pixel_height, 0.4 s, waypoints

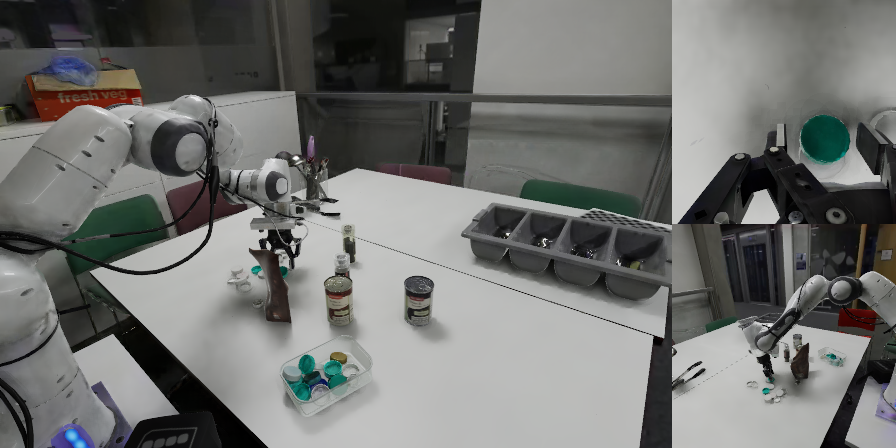R -209 602 993, -2 96 -26, -99 2 11, 57. Camera 636, -2 42 91, 100 6 0

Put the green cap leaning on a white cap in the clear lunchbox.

R282271019502505501499
